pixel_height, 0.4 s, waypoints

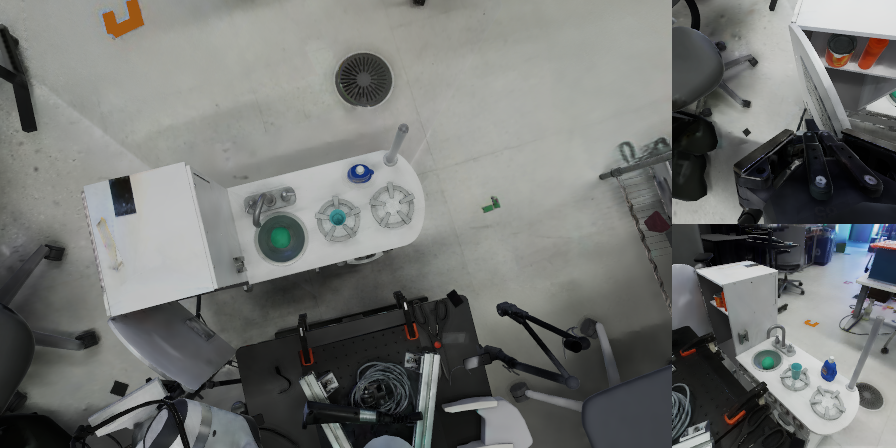R -408 1087 -271, -40 85 35, 84 18 51, 0. Camera 1503, -1 100 7, 100 1 0

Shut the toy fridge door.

R151384416501500500500
